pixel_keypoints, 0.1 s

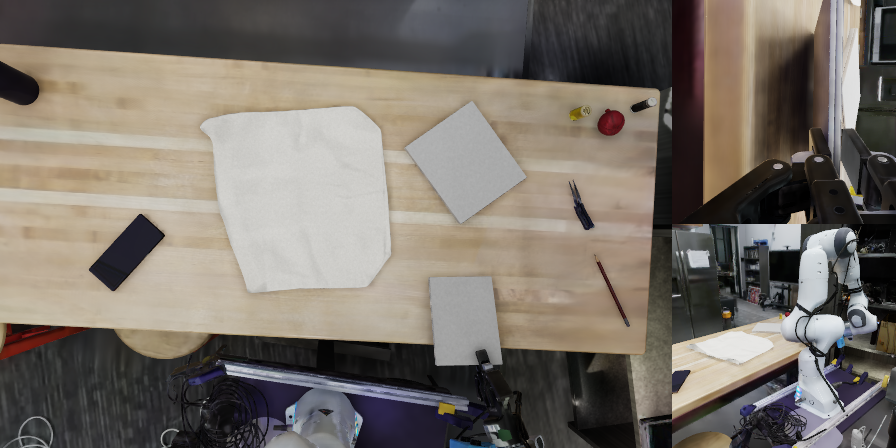R 299 275 891, -23 -90 37, 3 -38 -92, 16. Camera 939, 3 0 -100

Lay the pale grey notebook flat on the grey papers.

R663791485639699478642698494
